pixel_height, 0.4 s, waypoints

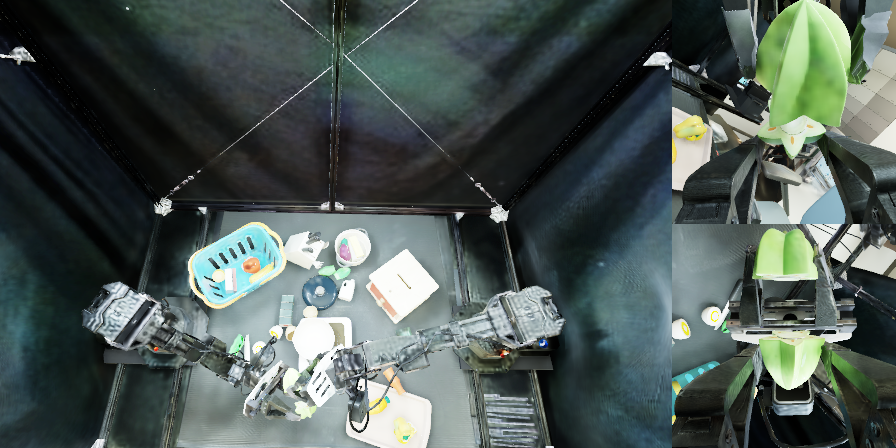R -64 877 32, -67 71 -21, -47 -62 -62, 44. L -55 927 -22, 89 -19 -41, -42 -68 -60, 40. Camera 1137, 2 90 43, 100 -3 0

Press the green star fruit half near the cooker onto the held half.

R300387252500500500493 L299404217498497497493
